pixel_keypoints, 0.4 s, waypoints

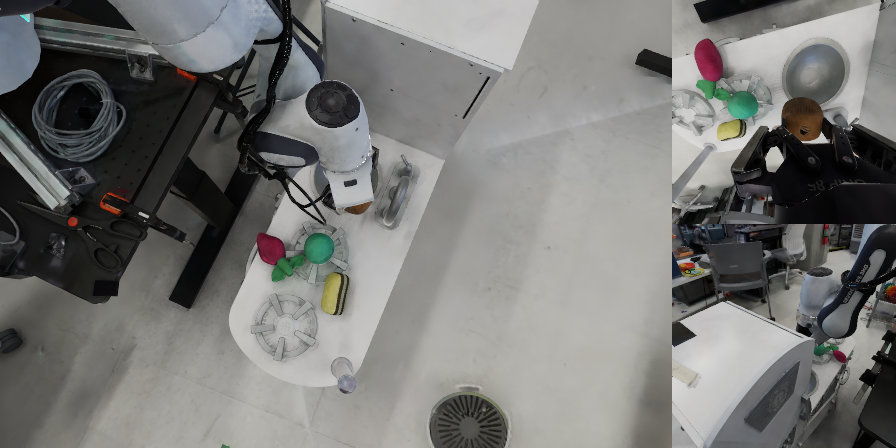R 36 -62 940, 12 27 96, 57 -81 16, 59. Camera 1021, 0 -21 -98

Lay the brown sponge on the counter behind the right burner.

R501558444503588455520572442
